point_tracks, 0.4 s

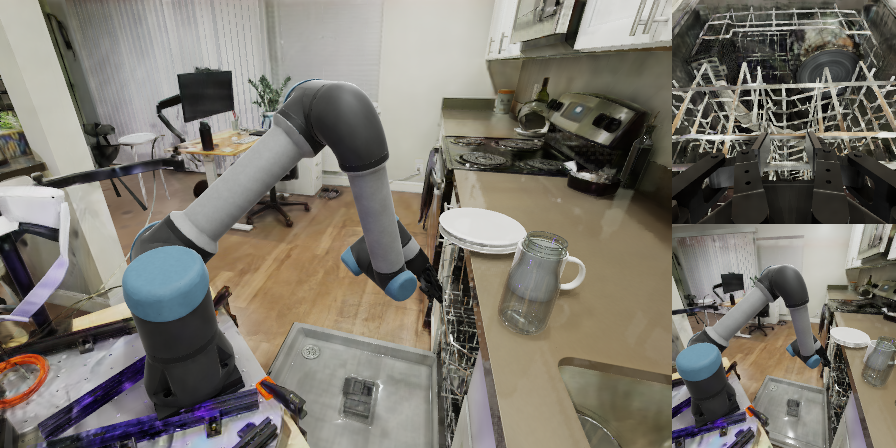R 301 202 941, 62 76 19, 26 -43 86, 34. Camera 405, 0 -90 -44
0: (416.0, 263.2, 0.918)
1: (440.0, 299.4, 0.918)
2: (439.6, 287.9, 0.965)

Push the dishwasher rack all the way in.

0: (422.9, 264.4, 0.912)
1: (447.0, 301.0, 0.912)
2: (446.4, 289.4, 0.959)
